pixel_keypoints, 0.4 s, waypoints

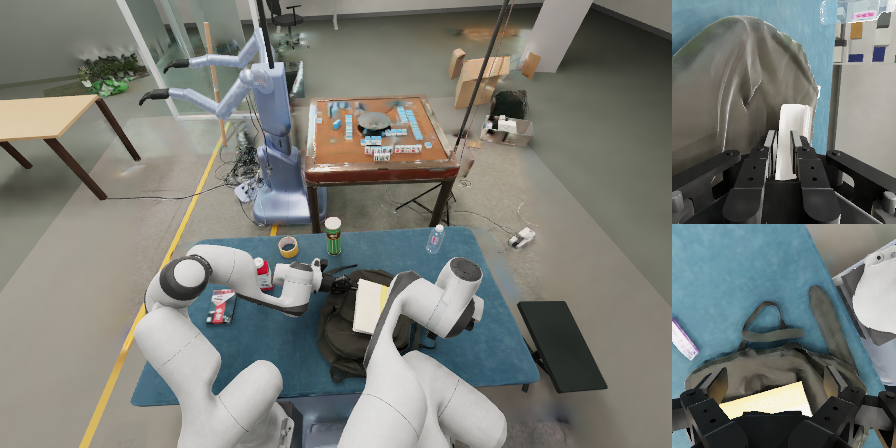R 306 303 890, 5 62 78, -45 71 -54, 85. L 72 259 1159, 91 23 33, 40 -62 -68, 14. Camera 1134, -3 -64 -76

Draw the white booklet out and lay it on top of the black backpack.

R606621500602623500593667500 L479581473509587477503595486
